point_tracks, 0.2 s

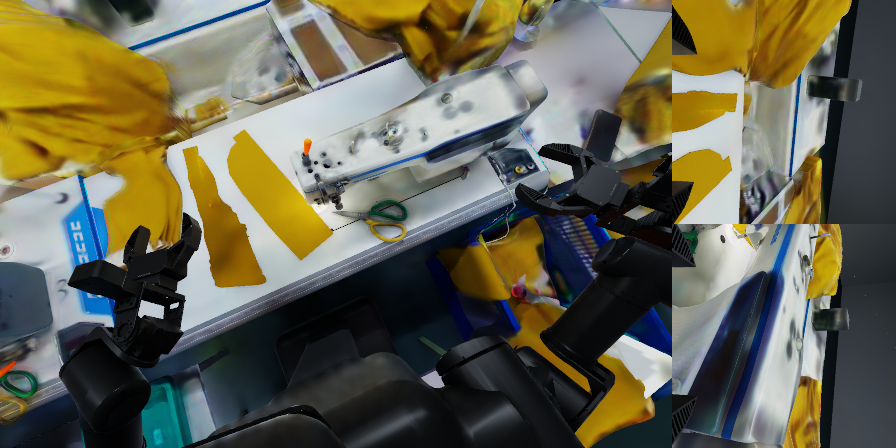R 369 -117 533, -77 -49 41, 60 -78 19, 94. L -351 -16 557, -18 -84 51, 96 -27 -10, 94. Camera 699, 0 -21 -98
0: (590.6, 192.1, 0.484)
1: (507.3, 186.9, 0.522)
2: (534.2, 144.7, 0.544)
10: (158.7, 269.4, 0.496)
11: (192.5, 208.7, 0.552)
12: (143.4, 223.6, 0.563)

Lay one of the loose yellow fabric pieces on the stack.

10: (176.0, 270.6, 0.521)
11: (207.0, 215.2, 0.590)
12: (159.8, 231.5, 0.596)
